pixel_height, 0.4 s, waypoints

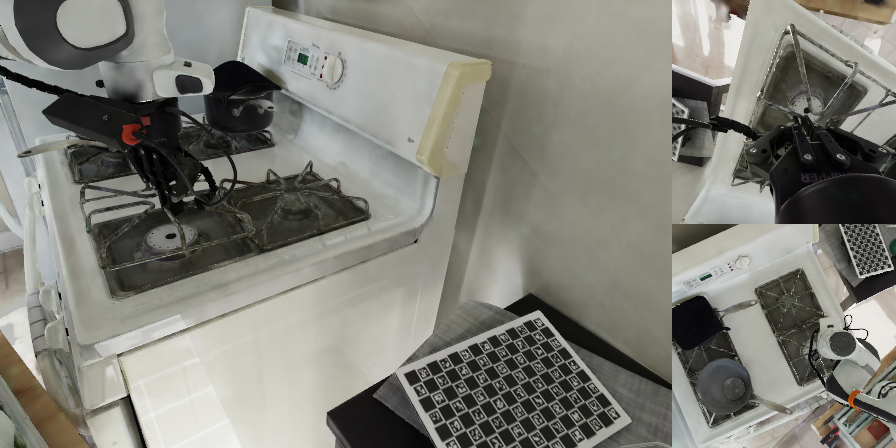R -234 331 569, 2 100 4, -84 -1 54, 16. Camera 410, 2 53 85, 100 -4 0

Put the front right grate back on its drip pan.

R172213064505500496484
